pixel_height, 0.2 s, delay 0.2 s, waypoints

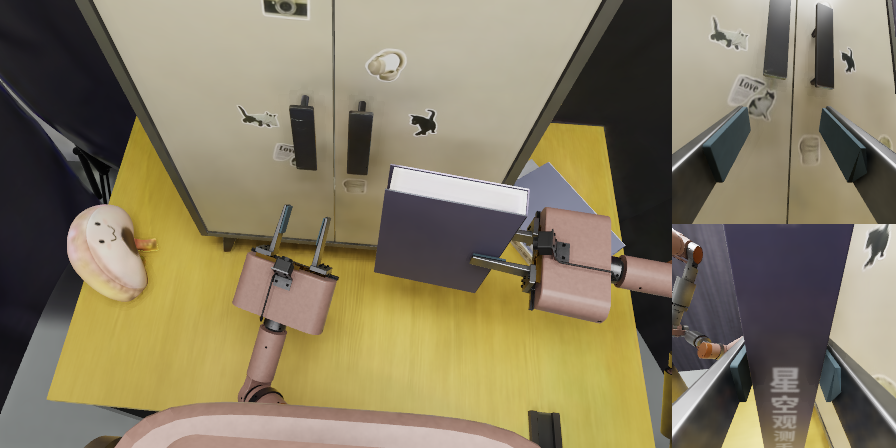R 198 657 290, -97 4 22, 22 -1 97, 36. L -46 712 357, 28 -52 80, 93 -5 -36, 56. Camera 1103, 0 90 44, 100 0 0

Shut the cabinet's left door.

R483246447500500500464 L302209425517468503501
